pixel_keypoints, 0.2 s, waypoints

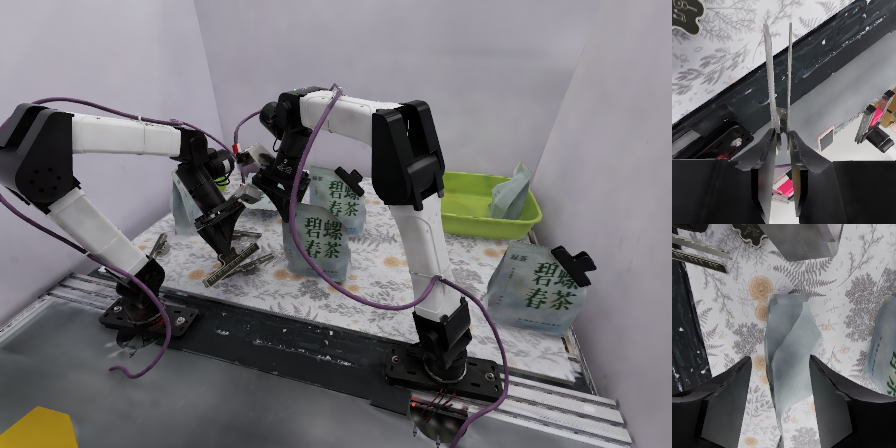R -109 -32 749, -37 71 59, 27 -53 80, 48. L -241 58 708, 48 85 22, 70 -22 -68, 12. Camera 576, -1 -82 -57

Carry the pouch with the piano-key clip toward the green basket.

R470414495447489497458467496 L359469500393538506388540494
